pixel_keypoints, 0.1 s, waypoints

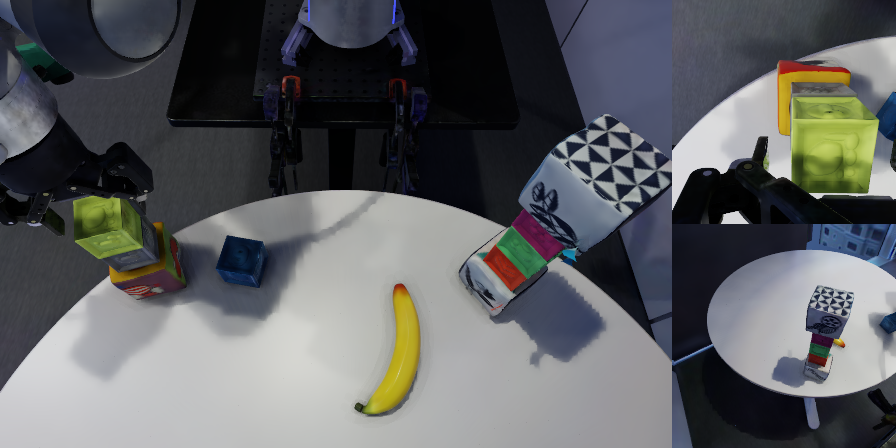R -270 -6 500, 0 46 89, 96 -25 13, 88. Camera 615, 0 -45 -89

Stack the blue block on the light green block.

R165322327190464365300428368
